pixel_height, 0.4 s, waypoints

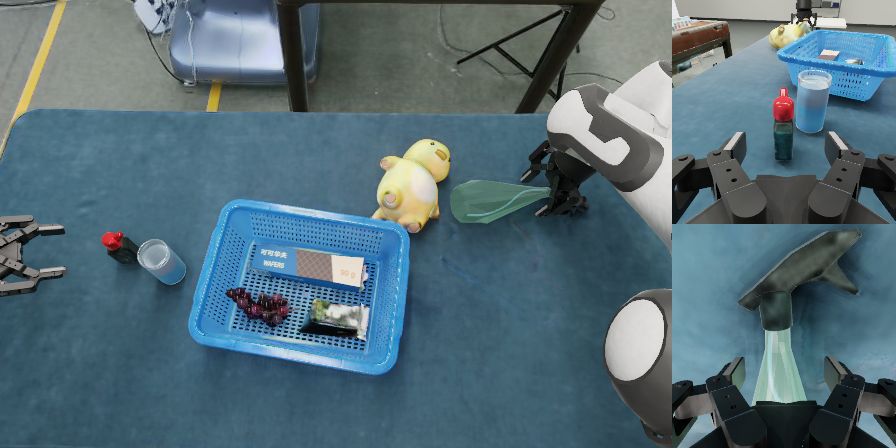R 391 828 424, -27 96 -8, 20 -2 -98, 70. L -492 749 280, 89 37 25, 27 0 -96, 70. Camera 858, -1 92 40, 100 1 0

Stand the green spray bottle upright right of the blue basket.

R535194027502500498500 L058250109500500500501
